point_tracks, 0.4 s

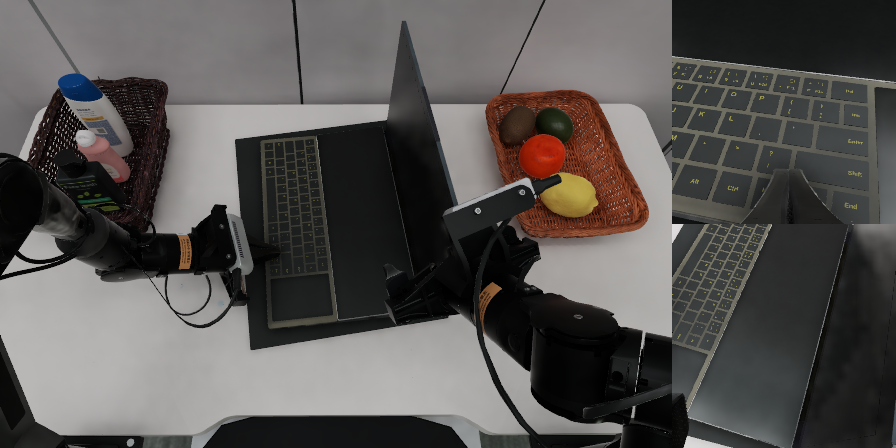R 111 37 532, -25 -25 93, 91 -39 14, 100. L -103 45 732, 79 3 61, 31 83 -46, 0. Camera 688, 0 -49 -87
0: (490.9, 298.0, 0.420)
1: (385.7, 277.2, 0.524)
2: (477.1, 236.0, 0.541)
10: (197.5, 252.8, 0.659)
11: (272.9, 257.8, 0.727)
12: (269.7, 247.0, 0.737)

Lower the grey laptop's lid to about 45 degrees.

0: (432.0, 313.2, 0.425)
1: (339.2, 297.0, 0.529)
2: (423.9, 240.3, 0.542)
10: (197.2, 255.0, 0.662)
11: (271.6, 261.3, 0.732)
12: (268.5, 250.5, 0.741)
